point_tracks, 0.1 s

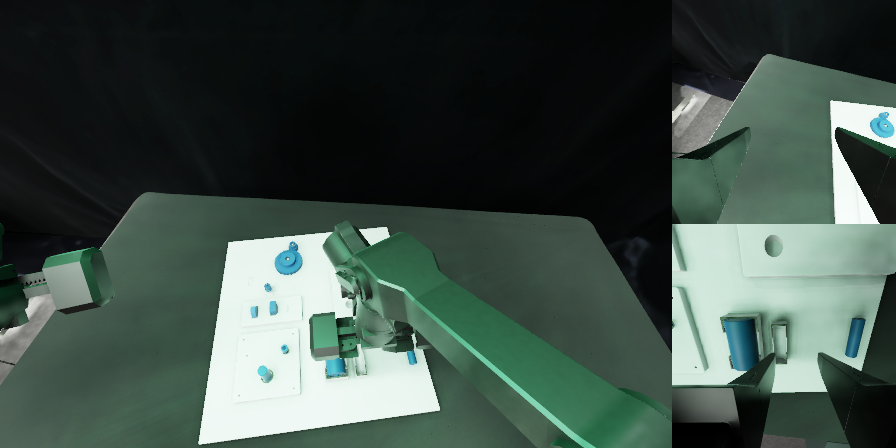R 57 202 470, 1 65 76, 99 -9 6, 39. L -351 66 361, -18 -12 98, 97 -20 15, 78. Camera 558, -1 -63 -78
0: (377.5, 317.7, 0.378)
1: (352.8, 348.9, 0.468)
2: (388.2, 344.9, 0.471)
10: (-51.1, 318.6, 0.243)
11: (100.1, 267.8, 0.368)
12: (14.0, 285.5, 0.353)

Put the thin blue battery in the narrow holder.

0: (416.8, 315.6, 0.390)
1: (388.2, 346.1, 0.480)
2: (417.7, 342.7, 0.483)
10: (-51.2, 318.4, 0.243)
11: (100.9, 267.5, 0.368)
12: (12.9, 285.5, 0.353)
